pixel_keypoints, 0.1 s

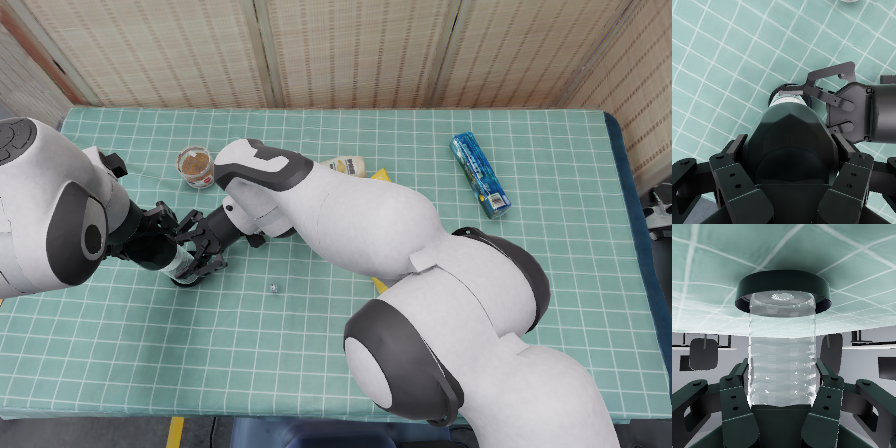R -319 74 822, -81 56 15, 50 80 -33, 51. L -326 35 708, 2 36 93, 90 -42 14, 70. Camera 860, -2 -37 -93

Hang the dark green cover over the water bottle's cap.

R389505500340545492346565508 L285488522333518514305537521
